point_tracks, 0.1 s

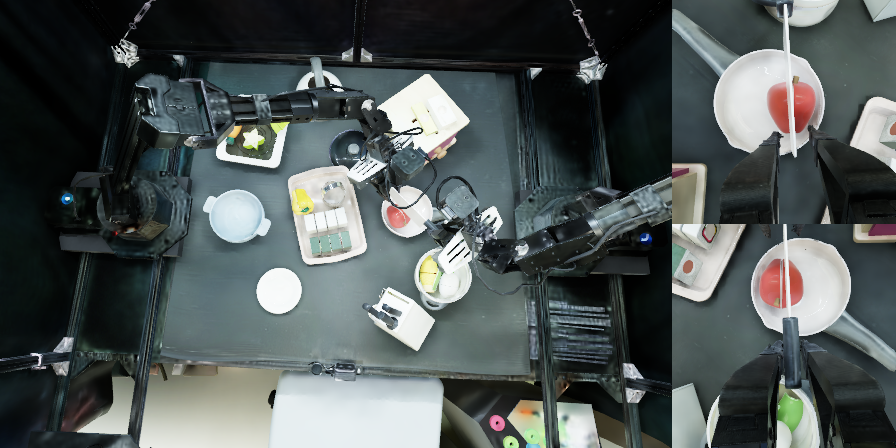R 203 14 796, -43 -19 88, 75 -61 23, 11. L 120 -65 842, 35 70 62, -75 61 -25, 19. Camera 888, 0 -23 -97
0: (479.0, 244.3, 0.690)
1: (429.6, 235.3, 0.792)
2: (440.2, 225.9, 0.799)
10: (375.2, 148.5, 0.767)
11: (384.9, 199.1, 0.837)
12: (397.6, 188.6, 0.847)

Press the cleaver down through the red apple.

0: (478.7, 244.8, 0.690)
1: (431.2, 234.0, 0.793)
2: (437.9, 228.0, 0.798)
10: (375.3, 148.5, 0.766)
11: (384.8, 199.3, 0.836)
12: (397.8, 188.5, 0.846)
